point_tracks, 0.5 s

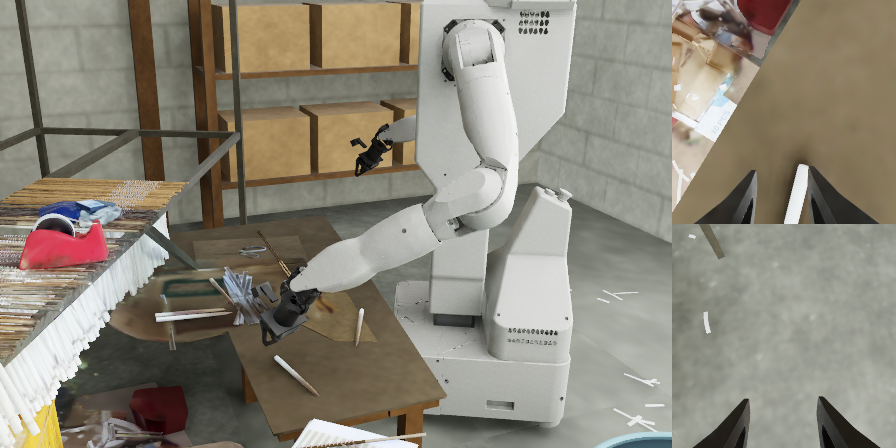R 97 -209 2806, -49 65 59, 57 -28 78, 41. L -157 276 1669, -41 66 63, 66 -26 71, 31. Base. Camera 900, 0 -94 -34
0: (375.4, 151.5, 2.736)
1: (355.9, 174.1, 2.783)
2: (364.0, 170.8, 2.830)
10: (289.2, 309.6, 1.594)
11: (278.3, 334.8, 1.687)
12: (263.1, 342.8, 1.652)
base: (0.000, 0.000, 0.000)

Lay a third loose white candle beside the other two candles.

0: (375.5, 151.5, 2.736)
1: (355.8, 174.1, 2.782)
2: (364.1, 170.7, 2.830)
10: (302.8, 322.4, 1.554)
11: (296.2, 347.5, 1.650)
12: (278.2, 354.6, 1.619)
